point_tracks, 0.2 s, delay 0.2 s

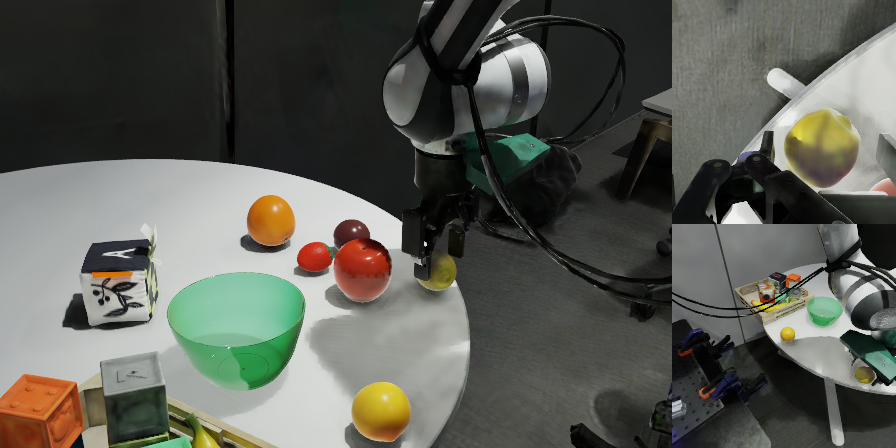R 136 54 1094, 1 90 44, -63 34 -69, 77. Camera 576, 0 -89 -45
0: (444.1, 180.5, 1.042)
1: (459.3, 251.5, 1.128)
2: (418.7, 279.5, 1.060)

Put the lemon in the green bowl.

0: (440.9, 187.9, 1.050)
1: (455.4, 257.4, 1.136)
2: (415.2, 285.5, 1.070)
